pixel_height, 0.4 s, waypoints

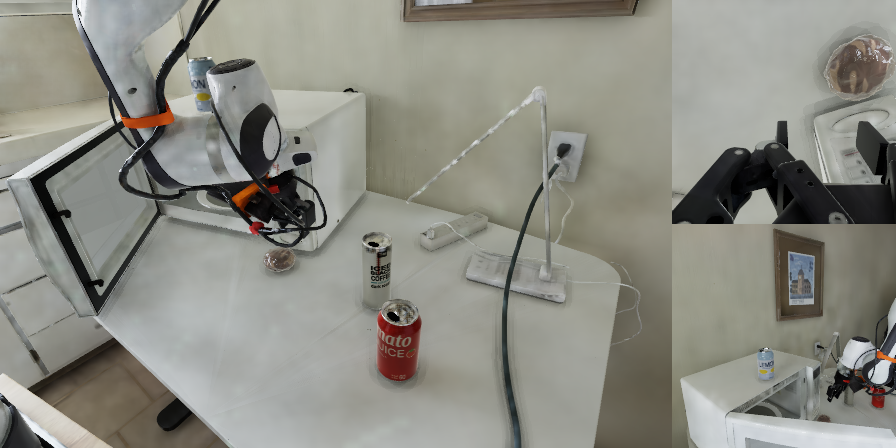R -105 380 658, 13 95 29, -80 -8 60, 55. Camera 504, -2 49 87, 100 5 0

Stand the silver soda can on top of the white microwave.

R358218197489489497533
